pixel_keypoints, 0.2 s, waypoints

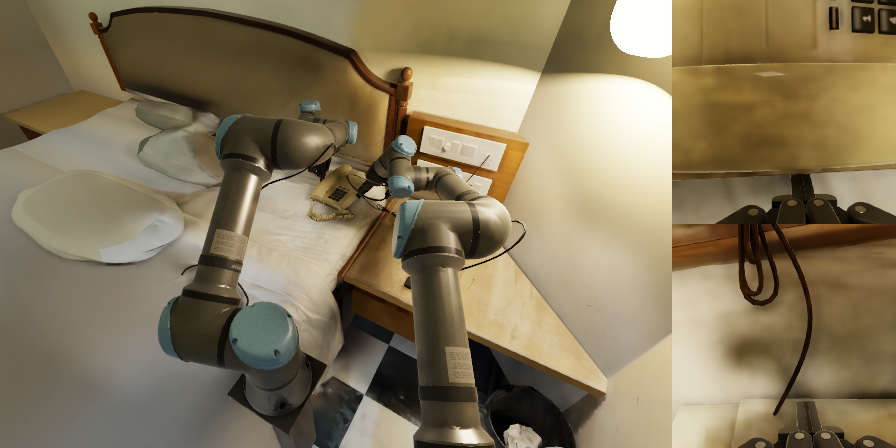R 92 -114 1272, -41 45 80, -58 55 -60, 0. L -54 -181 1354, 14 79 59, -58 55 -60, 0. Camera 1044, 0 -74 -68

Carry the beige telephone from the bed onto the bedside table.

R537431501524454501521458501 L482395498487436501489433496
